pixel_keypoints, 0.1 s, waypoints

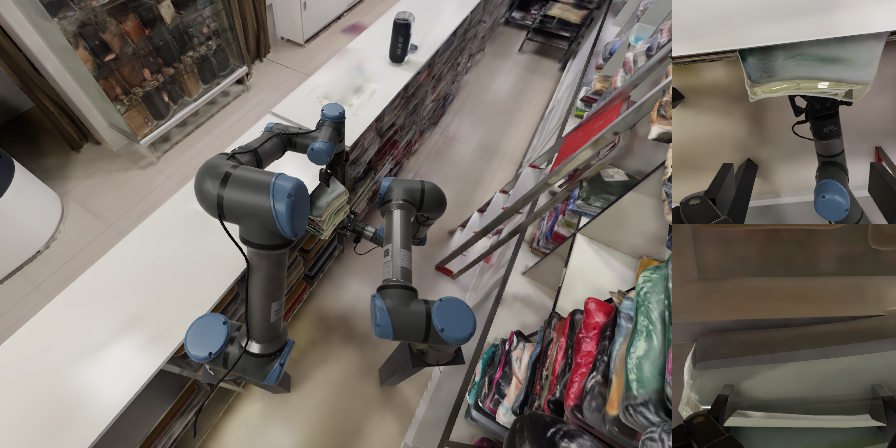R -7 -38 1568, -89 -43 16, -45 76 -47, 88. L -4 -173 1204, 1 54 84, 63 -66 41, 88. Camera 1326, 0 -53 -85

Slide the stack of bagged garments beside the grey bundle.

R515499503498474505489498505 L498400500507421500490446500
